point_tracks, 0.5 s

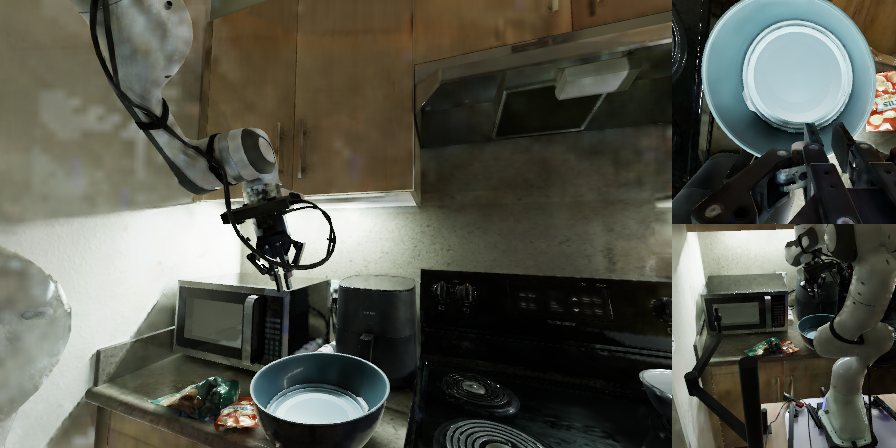R -114 134 591, 23 97 -7, -97 24 10, 16. Camera 423, 2 -100 7
0: (272.3, 231.7, 0.599)
1: (291.9, 283.2, 0.589)
2: (276.3, 286.8, 0.593)

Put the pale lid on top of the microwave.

0: (298.2, 264.7, 0.593)
1: (320.8, 316.2, 0.584)
2: (305.2, 320.3, 0.587)
